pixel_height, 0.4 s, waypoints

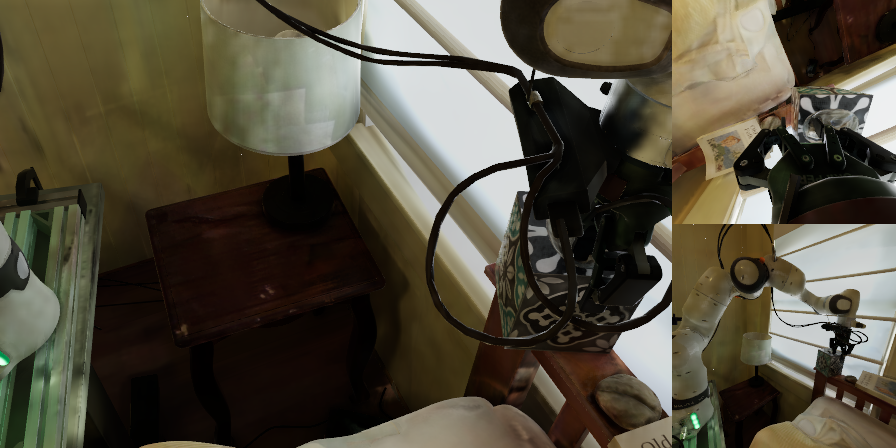R 232 451 361, -2 100 0, 6 0 100, 53. Camera 682, 0 72 69, 100 0 0

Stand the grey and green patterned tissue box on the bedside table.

R585281228499501497447
